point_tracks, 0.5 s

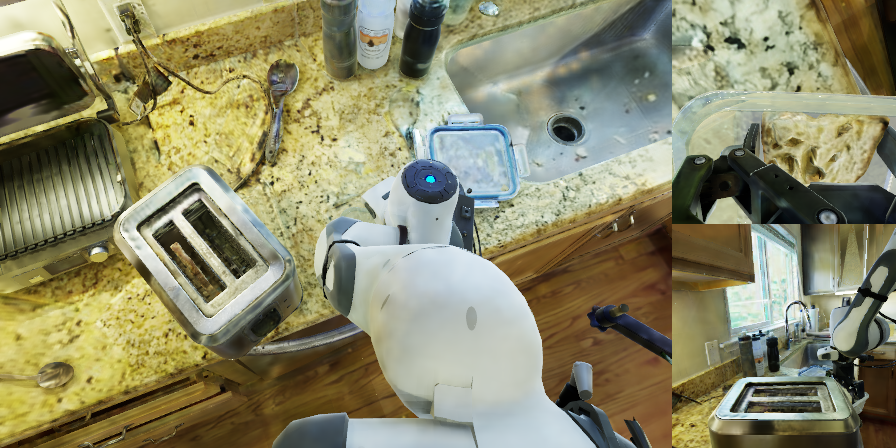R 114 75 908, 0 38 93, -15 92 -37, 86. Camera 883, 0 -38 -92
0: (405.8, 242.4, 0.797)
1: (400.1, 238.1, 0.928)
2: (394.0, 291.9, 0.889)

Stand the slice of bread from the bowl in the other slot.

0: (405.5, 242.8, 0.797)
1: (400.2, 241.0, 0.926)
2: (394.3, 290.9, 0.889)
